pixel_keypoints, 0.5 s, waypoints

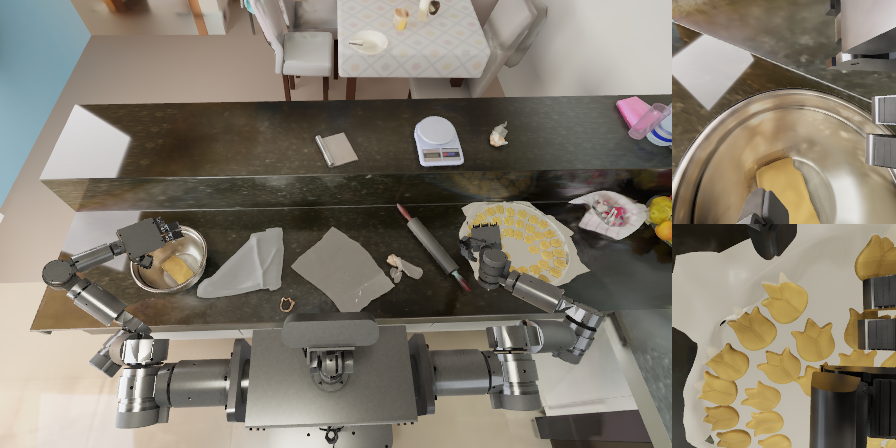R 548 106 1358, 16 69 71, -69 59 -42, 60, tips -59 -58 142, -77 -129 142, -50 -143 139, -6 -90 63. L -590 72 1179, -37 37 86, 45 -73 51, 75, tips -58 71 137, -72 152 129, -52 182 130, -11 105 32. Camera 1257, 2 -51 -86

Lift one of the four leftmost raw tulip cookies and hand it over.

R646511507650532507637553504t500500500i500500500 L322515502335515504313552500t500500500i500500500m500499500r500500500
